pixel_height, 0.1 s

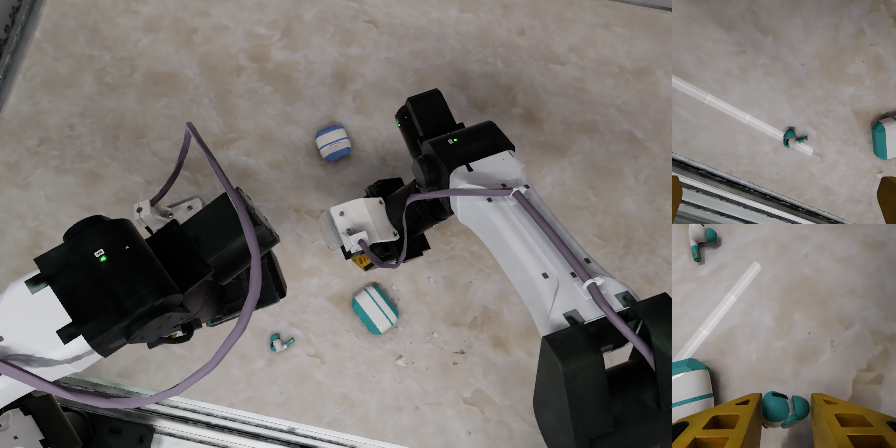R 21 723 152, -59 77 -23, -38 -2 92, 22. L -128 629 75, 8 99 8, 93 -11 35, 91. Camera 779, -1 97 24, 100 1 0

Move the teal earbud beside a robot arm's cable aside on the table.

R338241063488503532497 L222298150500500500501
